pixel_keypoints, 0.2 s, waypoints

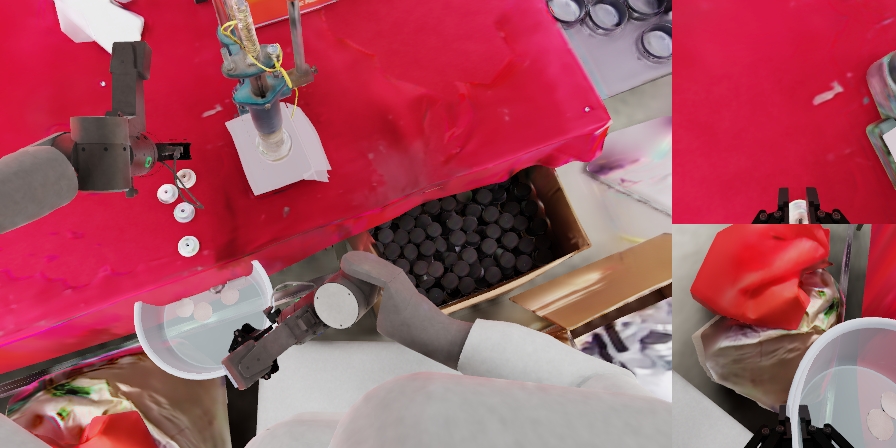R -163 226 906, -69 51 51, -56 -83 8, 6. L -255 -116 902, 9 -15 99, 100 -1 -9, 14. Camera 879, 0 -28 -96

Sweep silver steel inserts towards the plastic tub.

R447664500402718500395703500 L312395507352392506332393506
